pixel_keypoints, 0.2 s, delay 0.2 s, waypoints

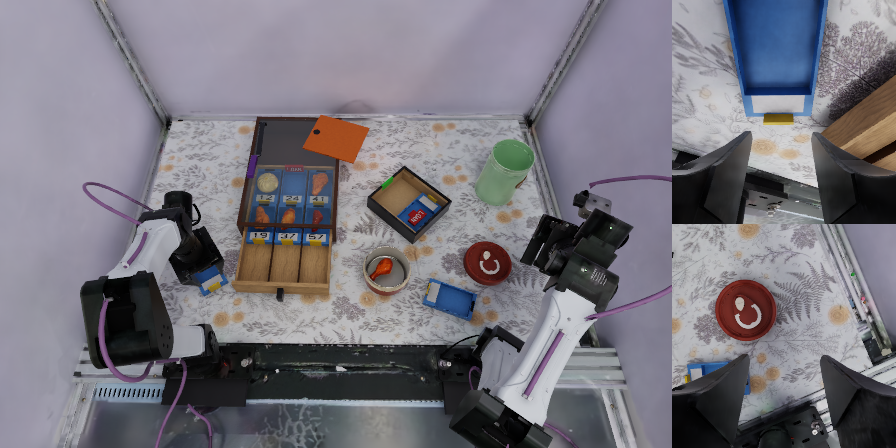R 427 67 814, 32 -20 93, 90 37 -23, 64. L -310 122 977, -3 39 92, 84 -49 24, 53. Camera 966, -2 -49 -87

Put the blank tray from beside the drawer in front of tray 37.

R723578500688537501733562499 L366576490386565498356592494
